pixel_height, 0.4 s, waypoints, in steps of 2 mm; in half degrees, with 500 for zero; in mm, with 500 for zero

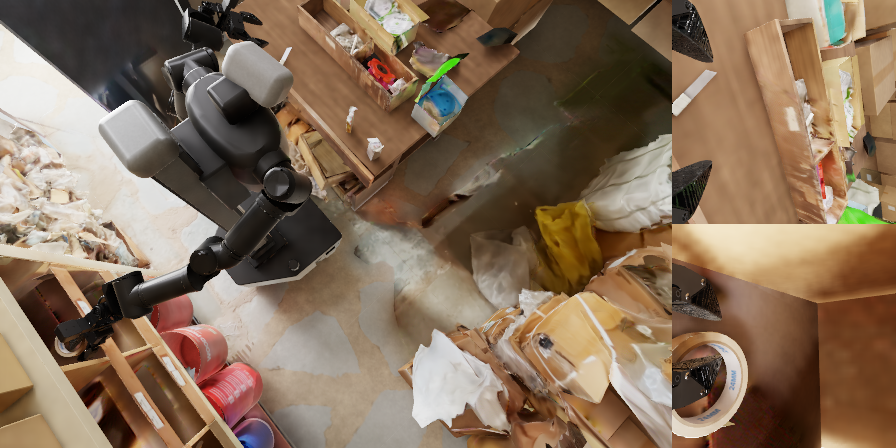R -828 1204 -136, -68 48 -55, -63 0 78, 36. L -276 1218 1072, 77 59 24, 30 -1 -95, 92. Camera 2208, 0 97 23, 100 0 0

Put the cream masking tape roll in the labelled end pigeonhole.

R077351506500500500501
